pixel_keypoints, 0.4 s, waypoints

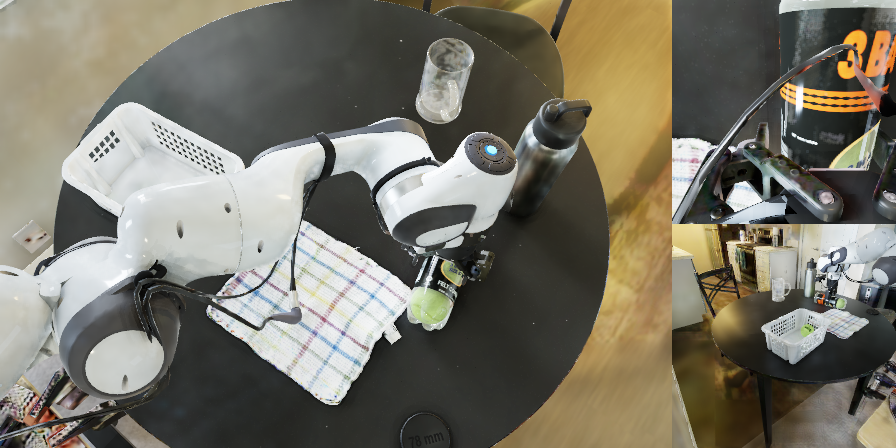R 181 82 990, -3 50 87, 91 38 -19, 85. Camera 950, 0 -45 -89

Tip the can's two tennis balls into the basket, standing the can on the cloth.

R618524502592561498618578508
